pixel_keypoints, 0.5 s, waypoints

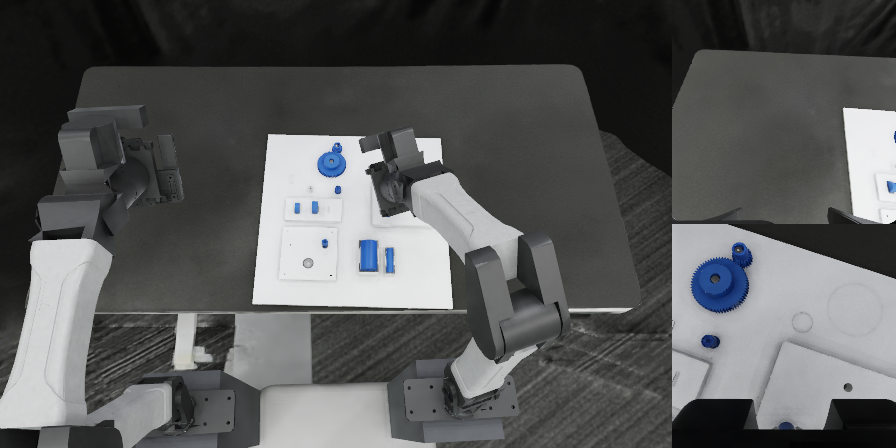R 106 -31 955, -15 -6 99, 95 -28 12, 13. L -293 -65 771, -4 -41 91, 100 -6 2, 74. Camera 909, 1 -39 -92

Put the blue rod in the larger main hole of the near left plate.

R521509400497514409505505410 L294483500349438500291442500
